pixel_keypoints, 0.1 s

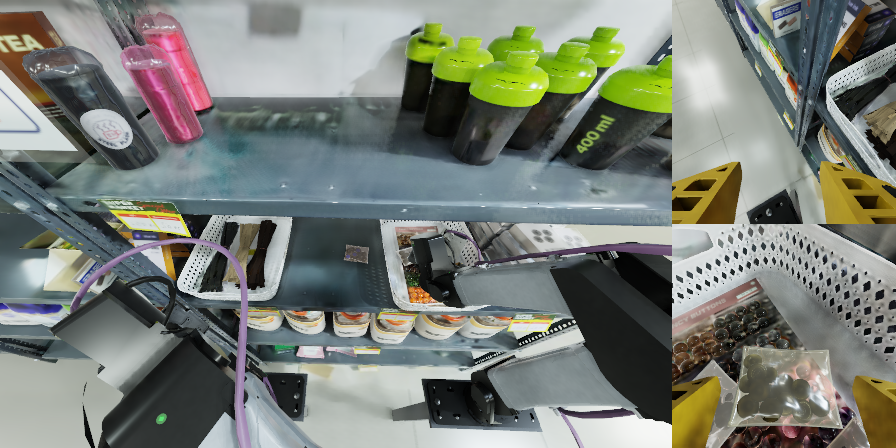R 292 97 650, 46 -14 88, 82 45 -36, 87. L -290 176 362, -68 17 71, 50 -61 62, 48. Camera 603, -1 -66 -75

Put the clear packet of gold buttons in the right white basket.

R590560426577529431601541461 L330691500340635504295697496
